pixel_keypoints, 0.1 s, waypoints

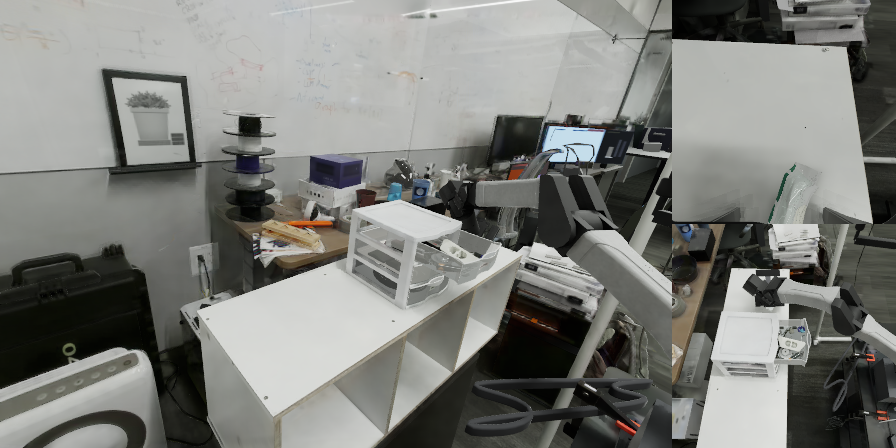R 380 97 951, 46 50 73, 69 31 -65, 72. Camera 430, 8 -93 -37

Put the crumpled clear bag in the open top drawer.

R622522499614541502647561495
